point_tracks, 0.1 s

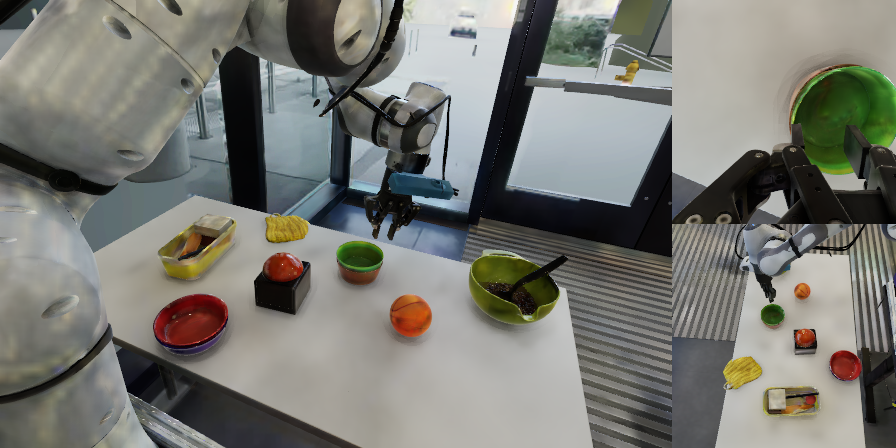R 114 24 910, -21 87 44, -96 -9 -27, 36. Camera 599, 3 -86 -50
0: (397.2, 188.3, 0.857)
1: (393.9, 234.7, 0.918)
2: (372.5, 232.8, 0.903)

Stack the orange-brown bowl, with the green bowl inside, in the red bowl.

0: (408.8, 194.0, 0.870)
1: (400.9, 239.0, 0.931)
2: (380.8, 235.1, 0.918)
